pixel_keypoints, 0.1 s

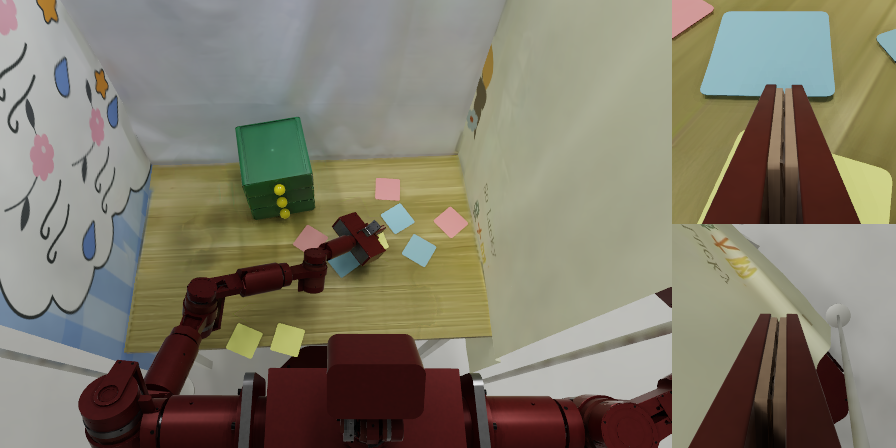R 525 86 867, -3 11 99, 72 69 -6, 0. L 129 17 1375, 64 -22 74, 59 76 -28, 0. Camera 1313, 1 -40 -92

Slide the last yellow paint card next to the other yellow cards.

R830568500779564500787575500 L516530509541519512537512512
